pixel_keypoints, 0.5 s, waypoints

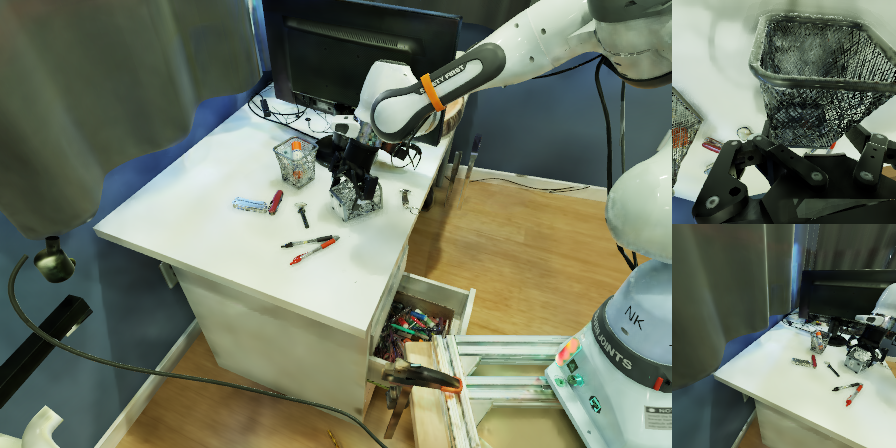R 19 -58 1011, -30 82 49, 59 56 -58, 88. Camera 712, -1 -72 -69

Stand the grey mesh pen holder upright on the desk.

R524403498497451497521482501
